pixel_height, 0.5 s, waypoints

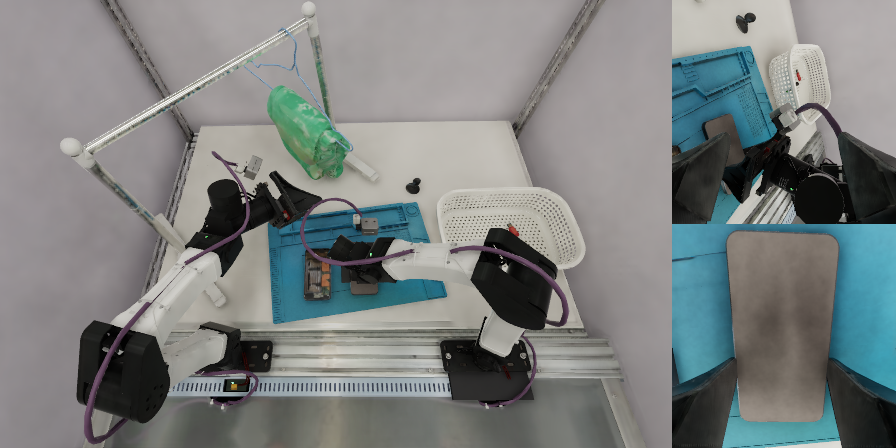R 54 830 320, -1 86 50, 100 1 1, 72. L -79 629 408, 76 21 62, 43 -88 -22, 90. Camera 851, -2 87 49, 100 2 0

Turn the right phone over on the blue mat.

R359262078507499523486 L308204222500500500500
